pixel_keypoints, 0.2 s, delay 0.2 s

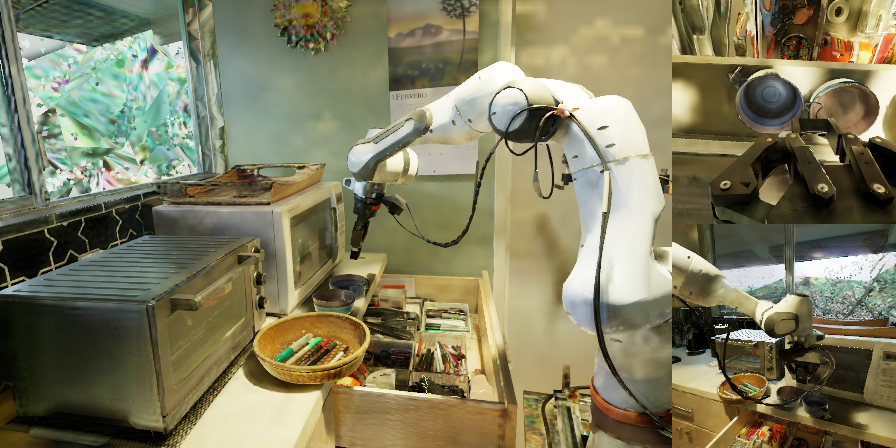R 55 82 1239, -19 95 25, -21 21 -95, 33. Camera 741, -5 -97 -22

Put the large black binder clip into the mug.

R527498544518554531518558557
